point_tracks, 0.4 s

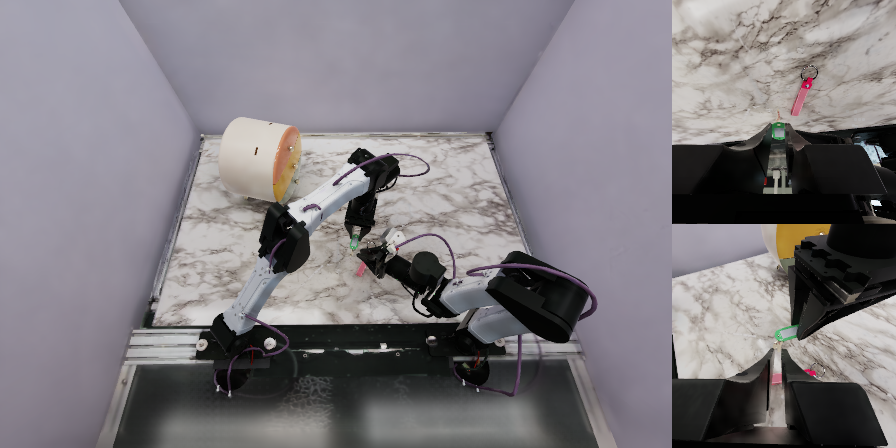R 74 79 823, -80 -47 38, 60 -70 40, 12. L 59 26 846, -2 51 86, 97 22 -11, 20. Camera 852, 0 -49 -87
0: (400.7, 275.7, 0.778)
1: (359.3, 257.0, 0.817)
2: (365.8, 248.4, 0.830)
10: (360.5, 209.9, 0.743)
11: (363.5, 234.7, 0.844)
12: (349.8, 231.6, 0.848)

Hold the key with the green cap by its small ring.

0: (396.6, 273.9, 0.785)
1: (355.7, 255.8, 0.826)
2: (362.3, 247.3, 0.839)
10: (360.5, 209.9, 0.743)
11: (361.4, 234.2, 0.845)
12: (351.9, 232.1, 0.848)
